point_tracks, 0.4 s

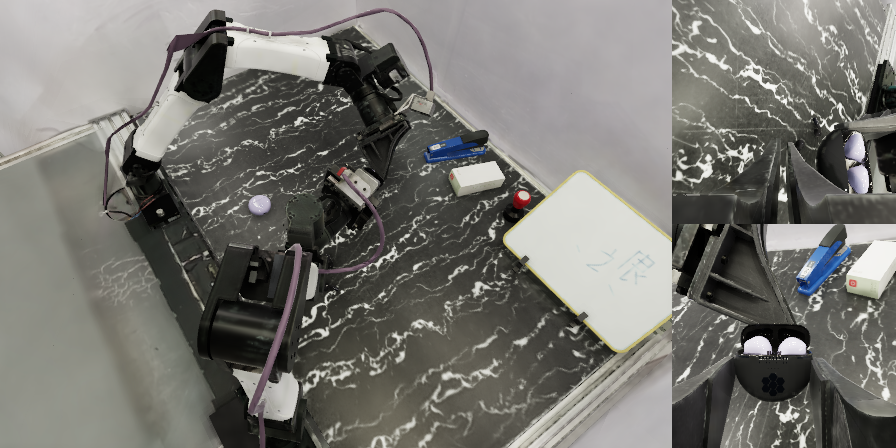R 56 -74 842, 64 -66 39, 75 66 -11, 50. L 97 -104 888, 44 90 -3, -32 13 -94, 3. Camera 831, 0 -54 -84
0: (324.2, 226.7, 0.795)
1: (351.5, 173.0, 0.846)
2: (379.2, 196.7, 0.838)
10: (357.8, 118.9, 0.891)
11: (383.0, 172.4, 0.877)
12: (385.4, 172.2, 0.899)

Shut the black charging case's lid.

0: (324.5, 226.7, 0.793)
1: (360.4, 180.0, 0.841)
2: (370.9, 189.0, 0.838)
10: (357.2, 115.7, 0.888)
11: (383.1, 168.5, 0.869)
12: (386.1, 168.6, 0.890)
